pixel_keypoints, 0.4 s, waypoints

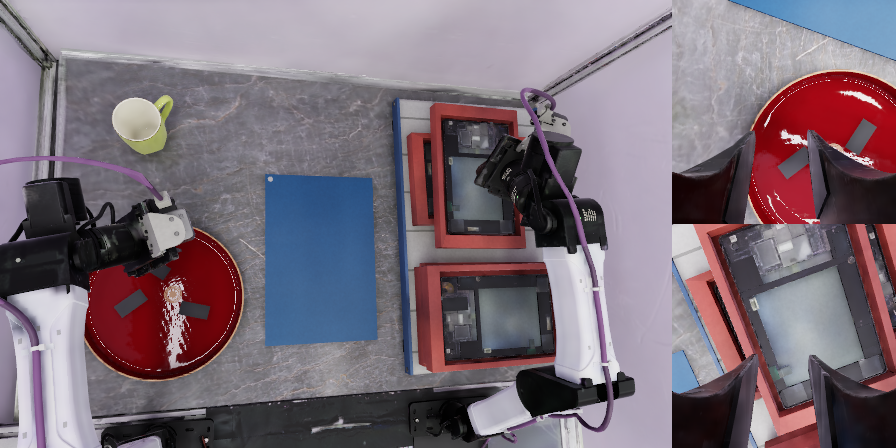R 300 -101 800, 7 -50 86, 93 34 12, 39. L -271 22 683, 54 -16 82, 35 93 -5, 40. Camera 900, 23 -13 -96

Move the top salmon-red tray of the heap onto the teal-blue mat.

R670442504626395495658402502 L263544500343547500330492500
